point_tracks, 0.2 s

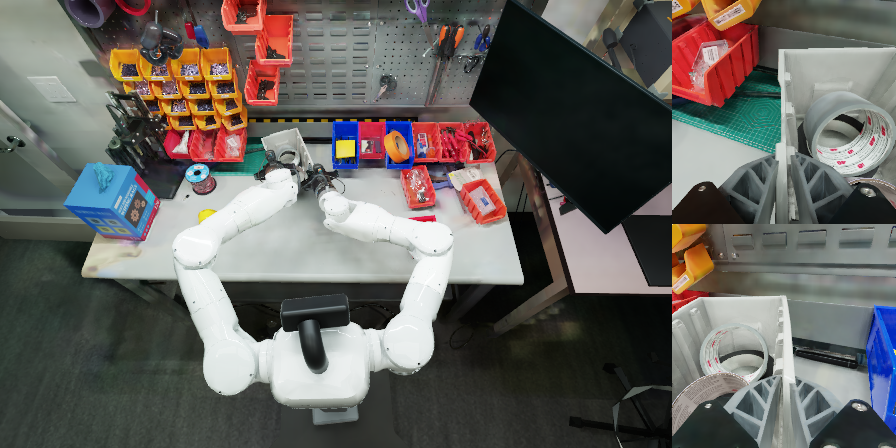R -90 -211 1322, -34 -64 68, 93 -32 17, 4. L -235 -213 1321, -24 -38 89, 95 -29 14, 4. Camera 1189, -2 -50 -87
0: (321.9, 185.6, 1.240)
1: (308.6, 168.1, 1.320)
2: (314.7, 166.2, 1.324)
10: (275.6, 174.7, 1.213)
11: (275.7, 165.5, 1.322)
12: (269.3, 167.3, 1.319)

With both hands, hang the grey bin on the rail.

0: (307.8, 187.0, 1.234)
1: (299.4, 168.2, 1.318)
2: (304.7, 167.1, 1.320)
10: (262.7, 170.9, 1.217)
11: (266.6, 162.1, 1.327)
12: (261.2, 163.0, 1.325)
